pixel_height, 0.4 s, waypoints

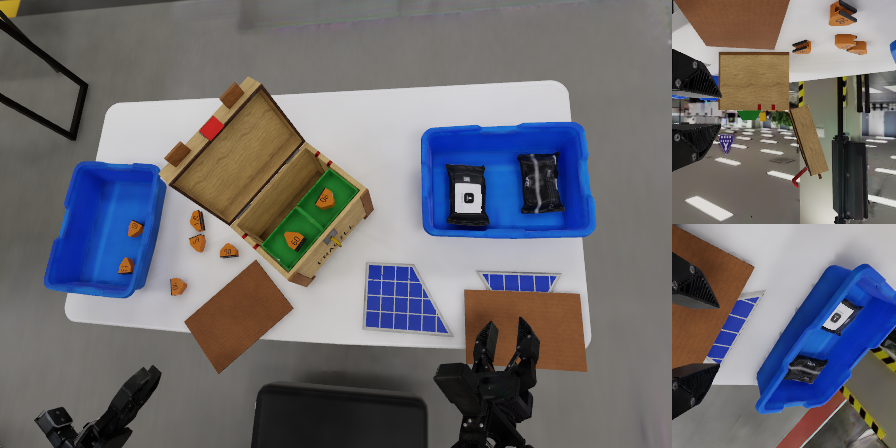R 179 748 -11, 32 57 76, 78 -62 14, 50. L -483 709 -100, 58 0 82, 1 -100 0, 24. Camera 855, -17 96 24, 99 17 0

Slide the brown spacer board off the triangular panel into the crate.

R513363099524473461501 L148376146500500500501
